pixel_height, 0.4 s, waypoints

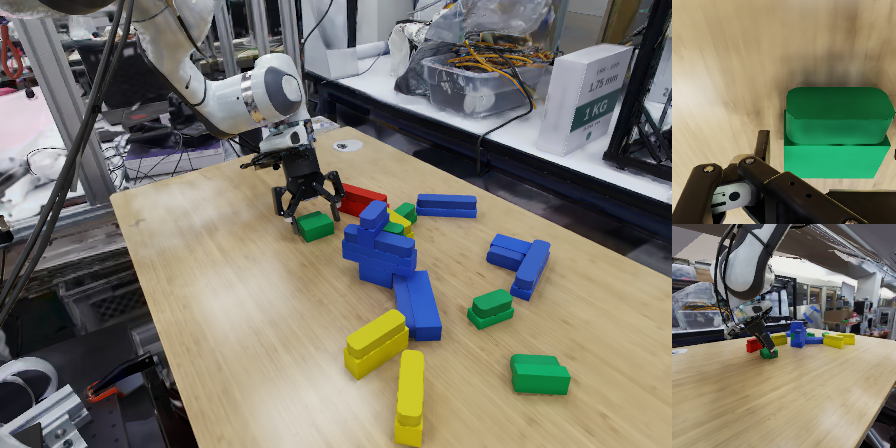R -70 478 718, 19 91 -38, 89 0 45, 88. Camera 494, -4 55 83, 100 6 0

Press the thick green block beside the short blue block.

R317227018500499501499
